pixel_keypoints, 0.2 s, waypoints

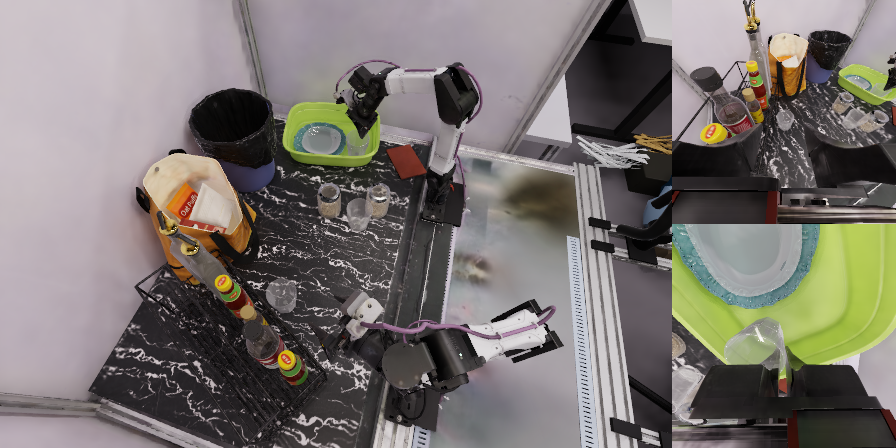R 94 -333 1227, -33 33 89, 52 -72 46, 6. L -19 167 632, -75 -51 42, 65 -65 38, 69. Camera 972, 0 -52 -86

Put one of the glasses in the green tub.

R540340508526372508528369504 L541695500506604502473660498
